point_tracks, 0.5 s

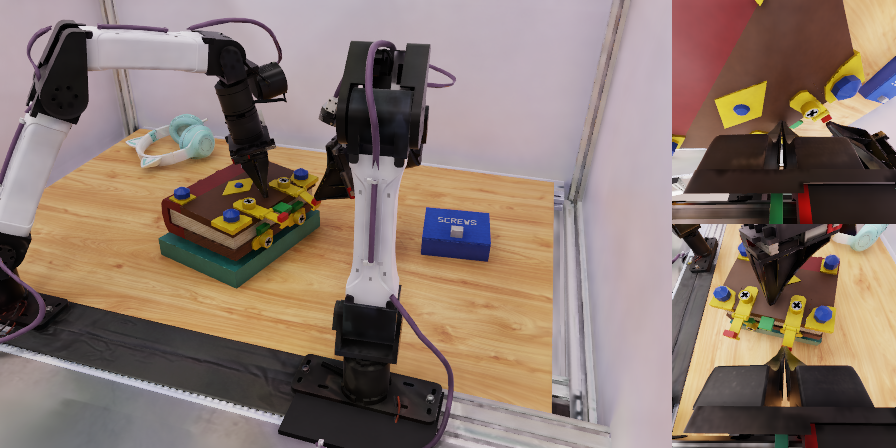R -29 -58 1041, -87 16 46, 34 -47 81, 0. L -130 -62 1060, 21 82 53, 96 -27 5, 0. Camera 623, 0 -86 -52
0: (381.1, 177.7, 0.986)
1: (317.6, 193.5, 1.033)
2: (321.7, 188.7, 1.049)
10: (244.4, 129.2, 0.996)
11: (269.1, 188.0, 1.060)
12: (258.4, 191.0, 1.059)

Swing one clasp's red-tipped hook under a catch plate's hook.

0: (373.0, 193.1, 1.009)
1: (310.6, 206.9, 1.054)
2: (314.6, 201.9, 1.071)
10: (242.8, 142.1, 1.008)
11: (261.4, 201.3, 1.072)
12: (250.6, 203.3, 1.071)
